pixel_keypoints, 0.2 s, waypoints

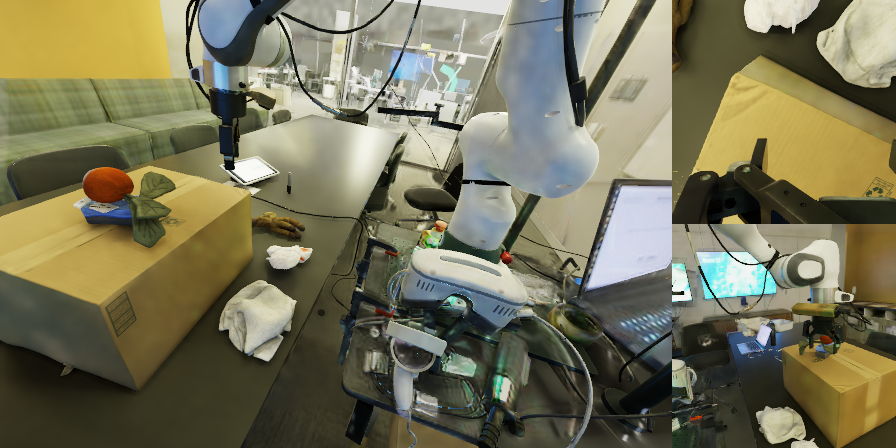R -259 -151 649, -14 84 52, 20 54 -82, 85. Camera 625, 15 -84 -52

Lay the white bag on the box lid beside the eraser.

R417339529416402522418425531
